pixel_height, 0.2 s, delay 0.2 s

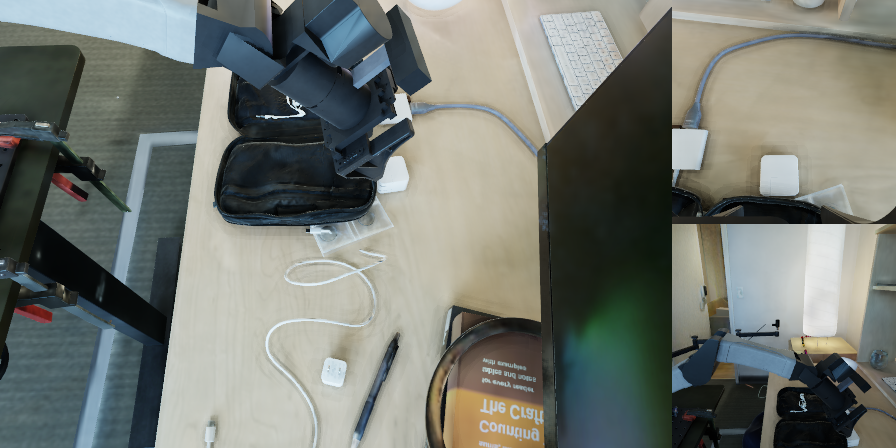R 47 466 346, 67 74 10, 15 0 -99, 67. Camera 542, 1 89 46, 100 -1 0

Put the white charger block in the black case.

R396165038503498484501
